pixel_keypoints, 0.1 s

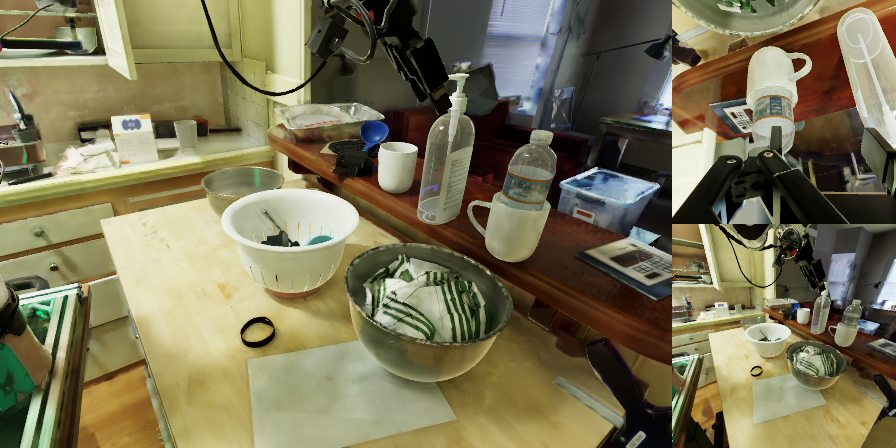R 135 -172 527, 56 64 52, -19 -52 83, 61. Camera 494, 4 -88 -47

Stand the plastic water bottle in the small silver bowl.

R624189484684312471652297472
